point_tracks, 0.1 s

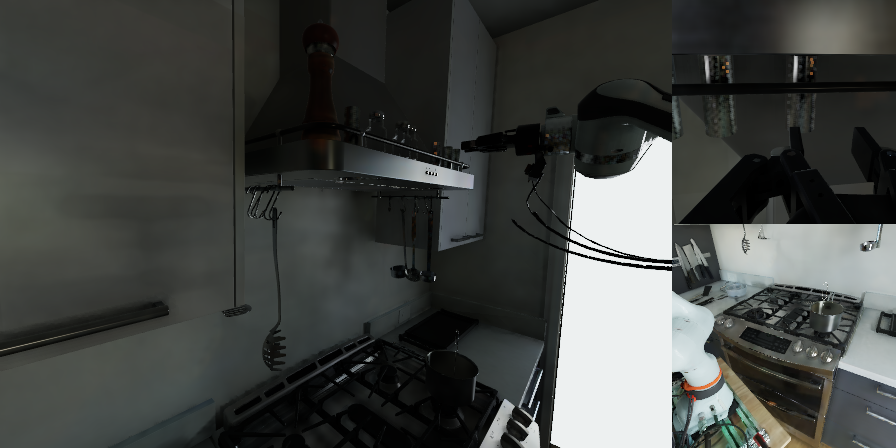R 363 -214 746, -81 -4 59, -59 7 -81, 42. Camera 703, 2 -100 -9
0: (518.8, 140.8, 0.675)
1: (468.7, 148.7, 0.771)
2: (464.3, 145.0, 0.721)

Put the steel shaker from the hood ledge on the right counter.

0: (510.3, 133.8, 0.695)
1: (462.7, 141.6, 0.791)
2: (457.8, 137.3, 0.741)
